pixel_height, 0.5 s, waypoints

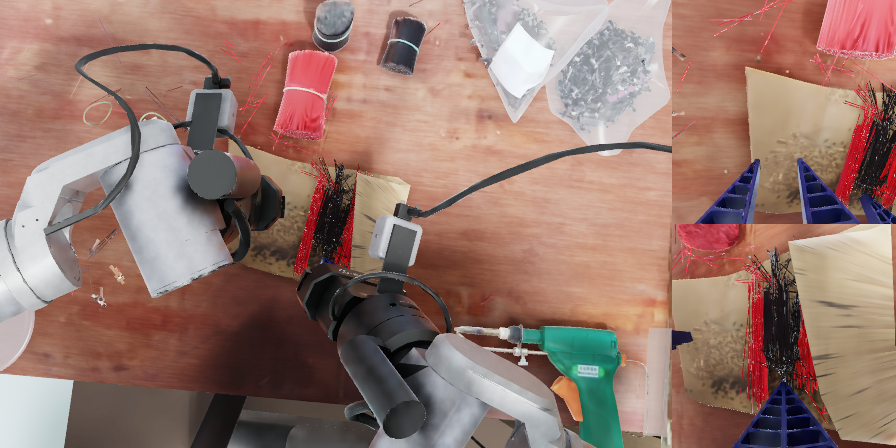R 16 852 38, -29 80 52, 87 45 -21, 0. L -78 832 104, 13 98 17, 99 -13 -3, 32. Camera 867, 3 99 10, 100 -3 0

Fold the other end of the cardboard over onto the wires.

R328266010498500499500 L239205020497500487508
